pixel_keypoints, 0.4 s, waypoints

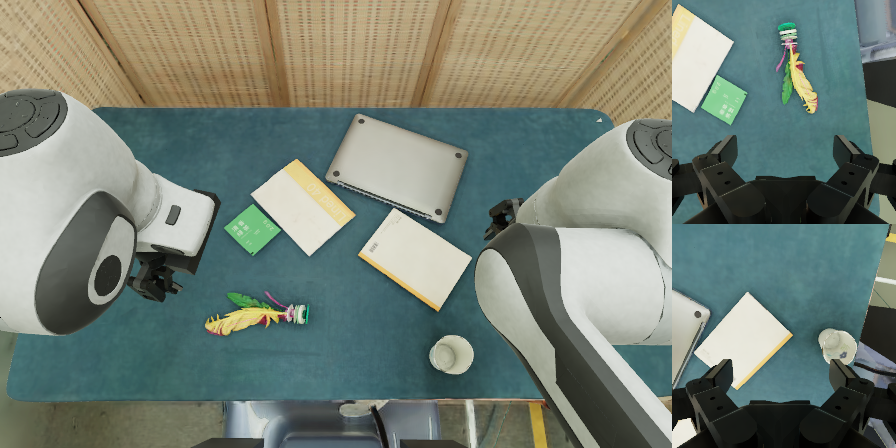R 249 62 601, -2 36 93, 13 92 -36, 85. L -220 48 576, 1 37 93, -22 91 -36, 85. Camera 851, 1 -37 -93

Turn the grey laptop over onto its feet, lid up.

R674448703625454657655529679 L398407708399497678442434654
